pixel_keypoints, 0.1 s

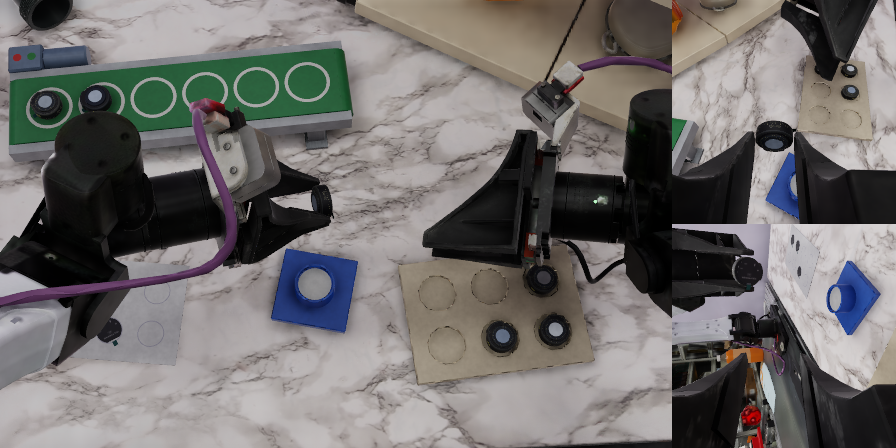R 95 10 753, -96 -9 28, 26 21 94, 44. L -20 -21 746, 94 -19 27, 28 90 -34, 28. Camera 853, 1 -35 -94

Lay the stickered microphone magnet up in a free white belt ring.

R777550476625551514652562511 L310475500440472547432444536
